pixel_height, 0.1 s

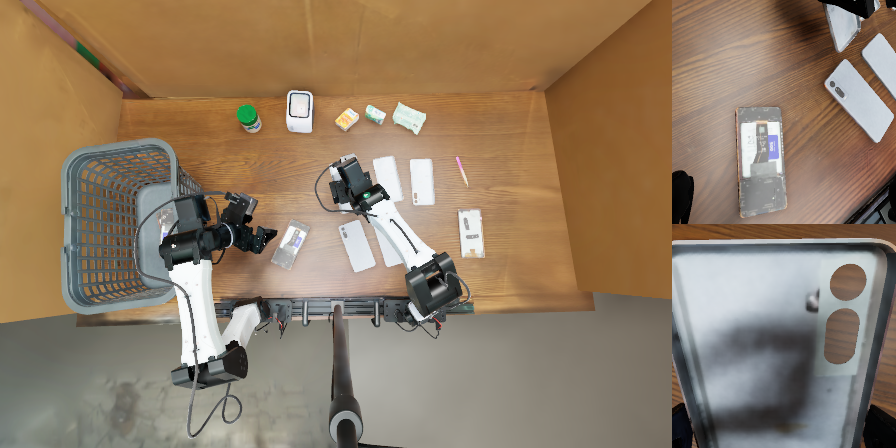R 29 904 261, -20 88 42, 95 7 30, 81. L -208 774 110, 52 79 32, 81 -35 -46, 95. Camera 1019, 0 99 15, 100 0 0

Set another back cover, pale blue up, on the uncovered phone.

R346191122517480498496 L270227249493493480501
